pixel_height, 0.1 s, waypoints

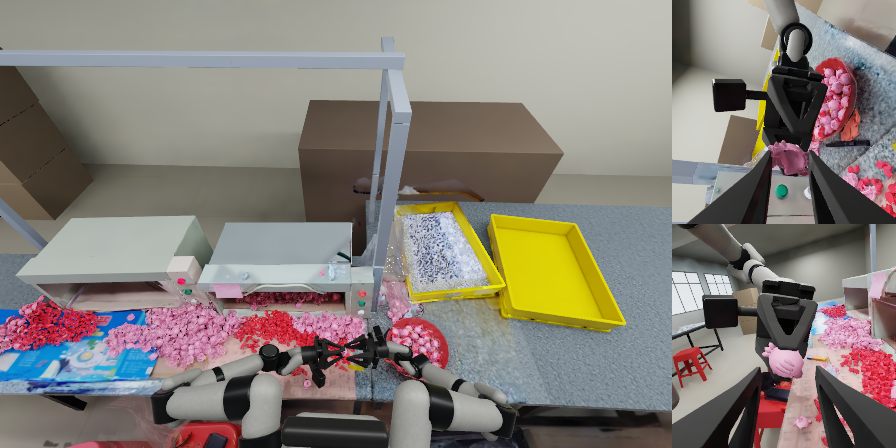R 33 1041 407, -98 -16 -13, -16 18 97, 43. L 10 1031 402, 97 18 15, -12 92 -36, 29. Camera 1255, -1 72 70, 100 1 0

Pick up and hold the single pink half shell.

R347352217500500500501 L342353224500500501494
